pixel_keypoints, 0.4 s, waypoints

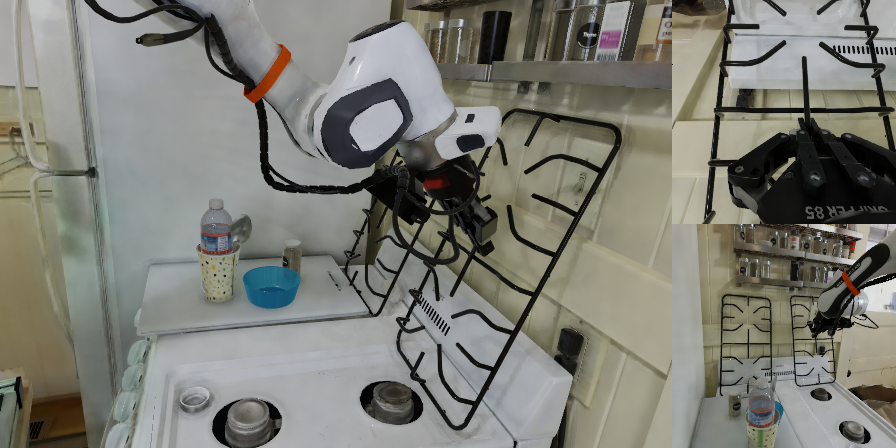R 220 31 669, 50 75 43, -27 -34 90, 8. Camera 504, 7 -94 -33

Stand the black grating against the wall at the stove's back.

R624454507658549514651540504
